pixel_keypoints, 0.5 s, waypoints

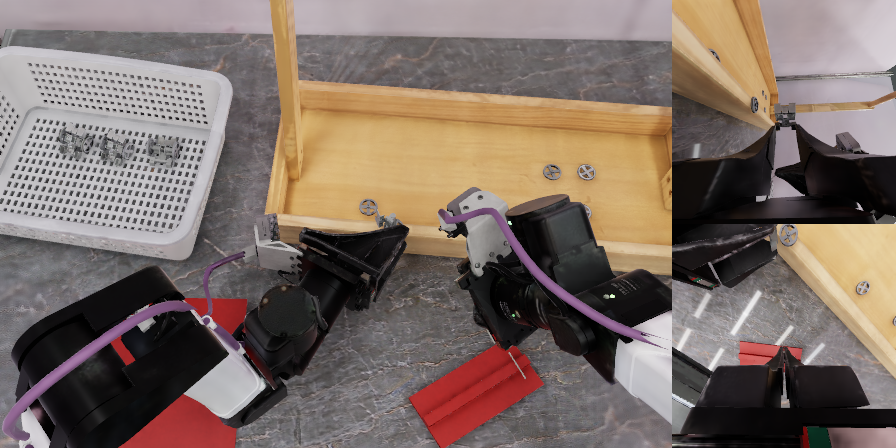R 164 101 795, -36 1 93, 78 -54 31, 0. L 67 19 828, 50 -75 44, 2 -50 -87, 31. Camera 841, 0 -47 -88

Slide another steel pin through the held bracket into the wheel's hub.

R716643514625569479635556477 L505641508555514524553525492
